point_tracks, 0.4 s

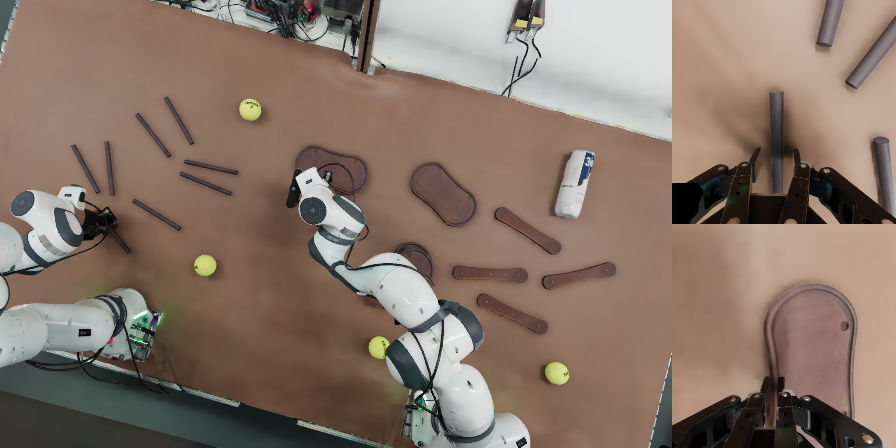R -30 -121 1418, 7 -25 97, 25 -93 -26, 9. L -735 16 1419, 11 20 97, 77 -64 4, 36. Camera 1436, 1 -6 -100
0: (323.0, 193.5, 1.303)
1: (325.7, 191.0, 1.422)
2: (327.9, 182.6, 1.415)
10: (85.1, 221.4, 1.302)
11: (116.5, 223.3, 1.420)
12: (102.9, 234.4, 1.417)

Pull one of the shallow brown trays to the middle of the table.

0: (323.2, 192.5, 1.300)
1: (326.5, 189.3, 1.419)
2: (328.1, 183.4, 1.414)
10: (84.6, 221.9, 1.299)
11: (116.2, 223.5, 1.417)
12: (102.8, 234.6, 1.415)
